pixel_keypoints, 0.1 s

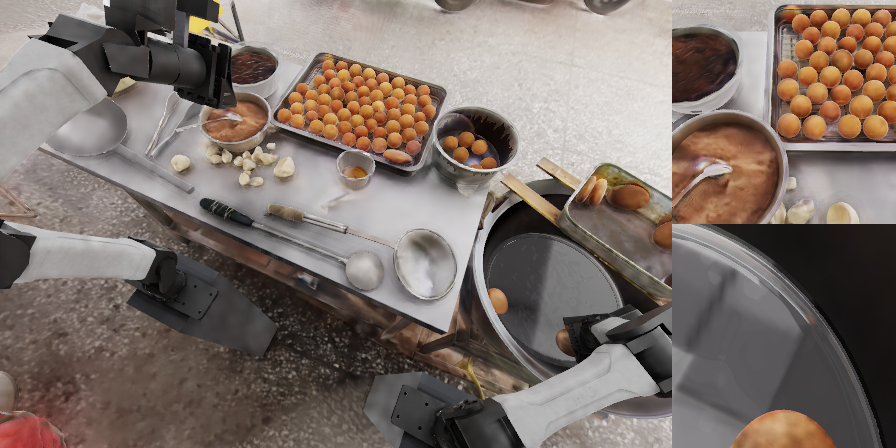R 669 334 869, 55 39 74, -1 89 -46, 66. L -219 -239 594, 29 -31 90, 92 36 -18, 42. Camera 946, 0 -45 -89

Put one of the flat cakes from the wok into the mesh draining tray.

R738667488733653487743697491 L340310500400322501375310499
